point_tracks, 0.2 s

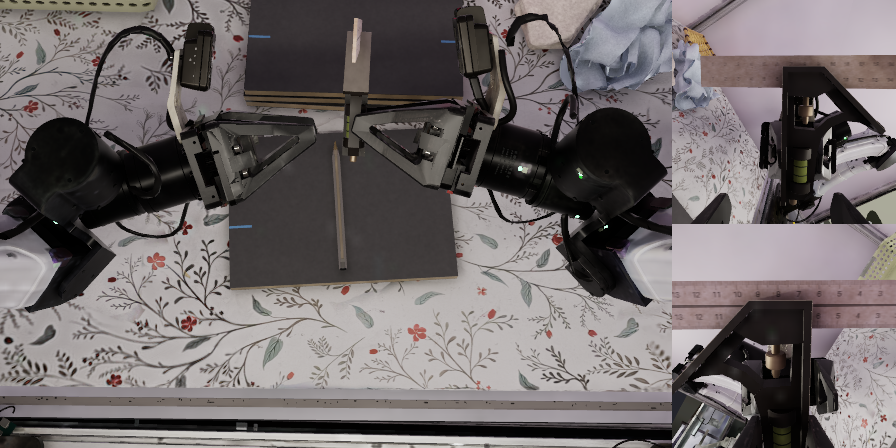R 29 -84 694, -96 -27 -3, 4 -24 97, 27. L -29 -77 709, 96 -29 -2, 5 22 -97, 58. Camera 875, -1 -30 -95
0: (510.7, 160.9, 0.697)
1: (371.3, 125.0, 0.671)
2: (371.1, 117.8, 0.716)
10: (165.0, 174.5, 0.711)
11: (301.5, 138.7, 0.671)
12: (300.8, 127.7, 0.747)

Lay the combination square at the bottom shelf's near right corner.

0: (509.9, 160.8, 0.698)
1: (370.8, 121.8, 0.684)
2: (370.8, 118.5, 0.703)
10: (167.1, 174.0, 0.706)
11: (303.4, 141.4, 0.661)
12: (305.5, 127.8, 0.737)
